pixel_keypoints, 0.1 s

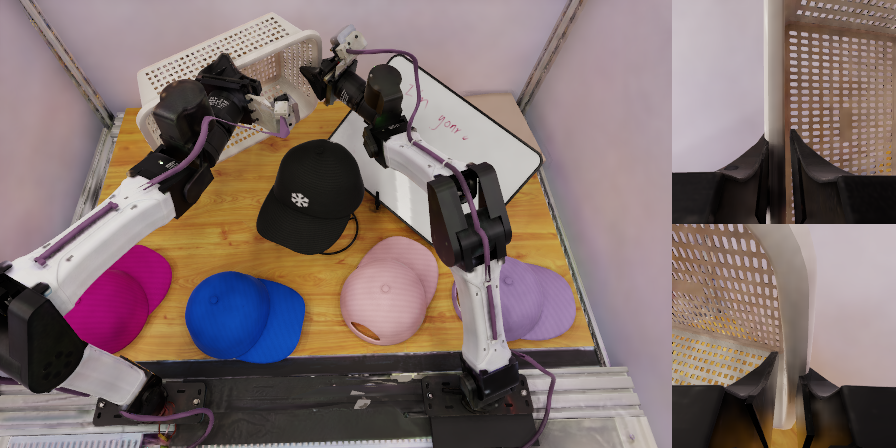R -55 -316 821, -76 -64 13, 65 -71 27, 12. L -180 -267 680, 28 -83 48, 6 51 86, 13. Camera 847, -1 -49 -87

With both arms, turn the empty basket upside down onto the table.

R520316500472264492478255488 L366339496398268484395249490
